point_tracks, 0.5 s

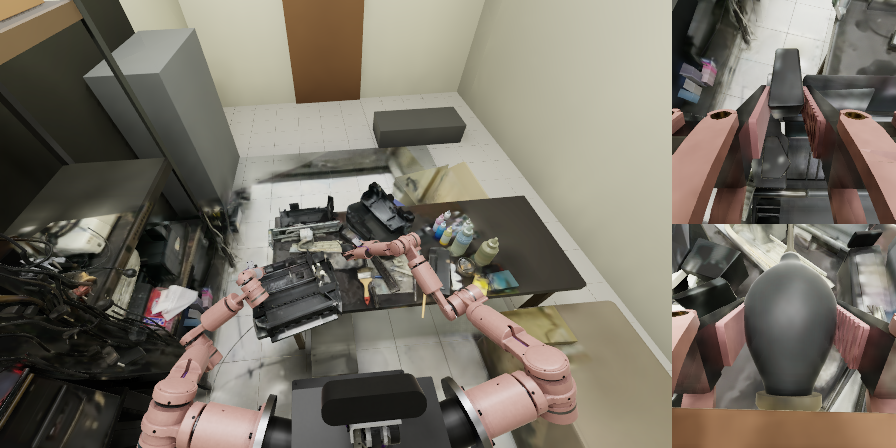R 54 119 1236, -47 11 88, 70 -56 44, 49. L -345 211 1197, -17 12 98, 94 -28 20, 23. Camera 1150, -2 -64 -77
0: (362.9, 249.9, 1.131)
1: (342.7, 255.4, 1.221)
2: (353.2, 246.0, 1.252)
10: (252.9, 274.5, 1.079)
11: (261.3, 271.2, 1.201)
12: (251.3, 274.4, 1.193)

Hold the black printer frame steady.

0: (360.7, 258.9, 1.200)
1: (342.4, 262.9, 1.292)
2: (352.0, 254.7, 1.320)
10: (252.9, 274.5, 1.079)
11: (260.7, 271.4, 1.200)
12: (252.0, 274.2, 1.193)
